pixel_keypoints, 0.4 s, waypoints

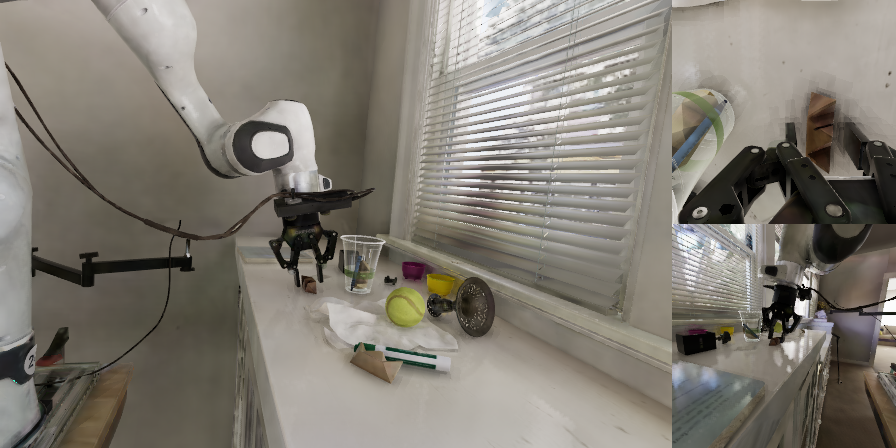R -55 111 773, 11 98 18, -95 16 -28, 44. Camera 224, 9 -99 -11

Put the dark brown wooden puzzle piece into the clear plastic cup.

R466495500479580493468583507
